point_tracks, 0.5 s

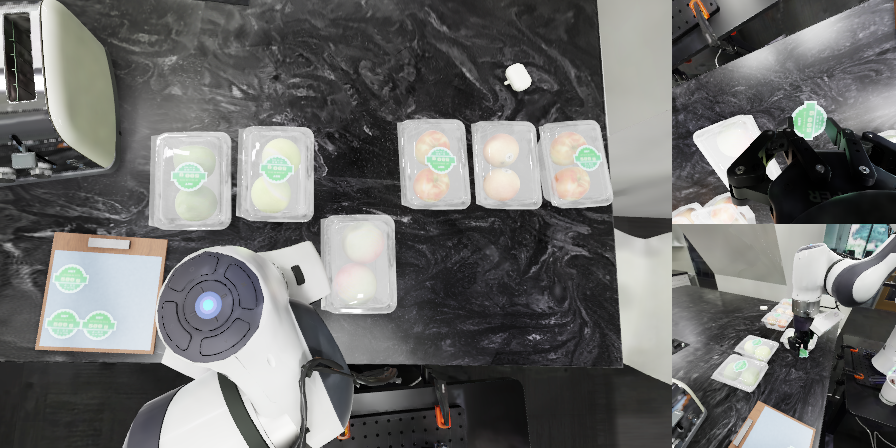R -110 109 567, -8 17 98, -92 -40 -1, 48. Camera 700, 11 -13 -99
0: (255.9, 294.2, 0.449)
1: (286.1, 301.5, 0.567)
2: (246.4, 284.2, 0.566)

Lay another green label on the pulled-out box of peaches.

0: (314.4, 279.7, 0.451)
1: (316.8, 285.5, 0.568)
2: (305.7, 271.3, 0.570)
